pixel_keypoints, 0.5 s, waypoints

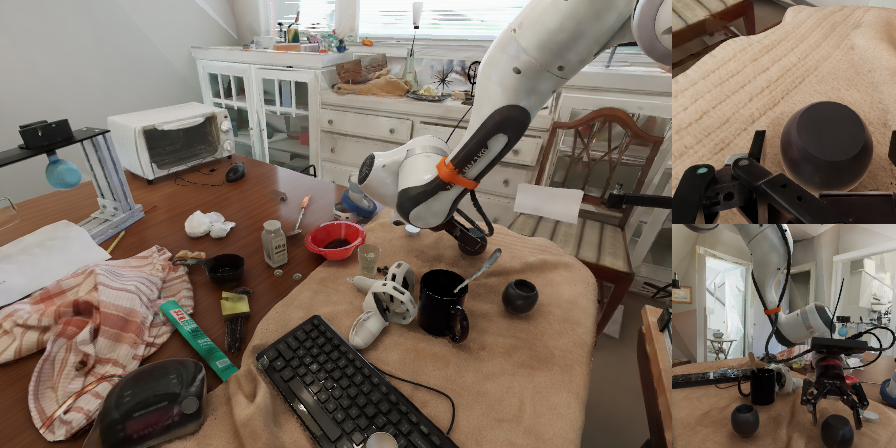R 329 35 849, 79 42 45, 23 48 -85, 88. Camera 503, 0 -86 -51

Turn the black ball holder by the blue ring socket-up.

R604493503624509500647542509
